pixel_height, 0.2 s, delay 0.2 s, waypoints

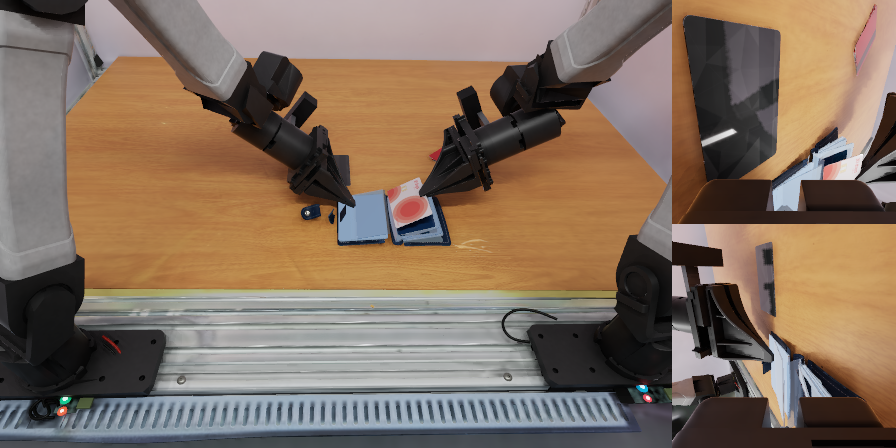R 141 375 436, -88 48 -7, 48 88 -2, 0. L 28 407 449, 79 62 -1, 62 -79 5, 0. Camera 425, 2 71 70, 100 -2 0

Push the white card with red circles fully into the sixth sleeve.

R427193047501500501500 L347206010501500503502
